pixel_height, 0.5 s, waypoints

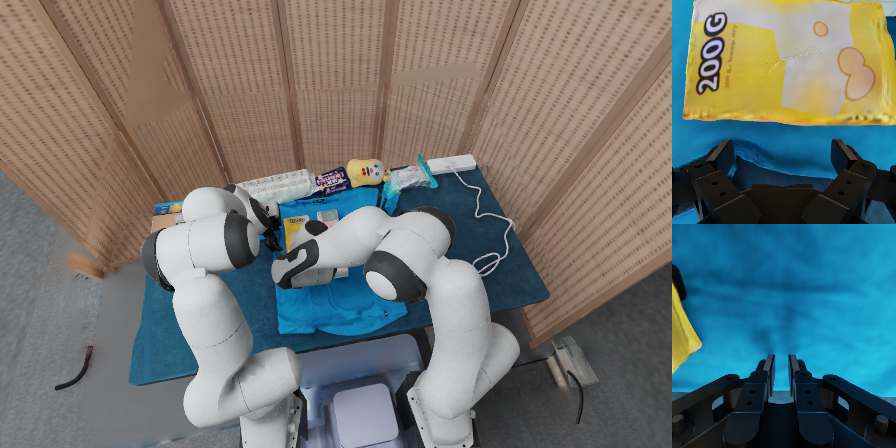R -182 1153 541, -33 94 -6, 16 0 -99, 14. L -237 1136 706, 33 94 8, 20 1 -98, 85. Camera 1186, -2 83 56, 100 2 0

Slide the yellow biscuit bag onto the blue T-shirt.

R291269128501498500567 L266228144500502499501
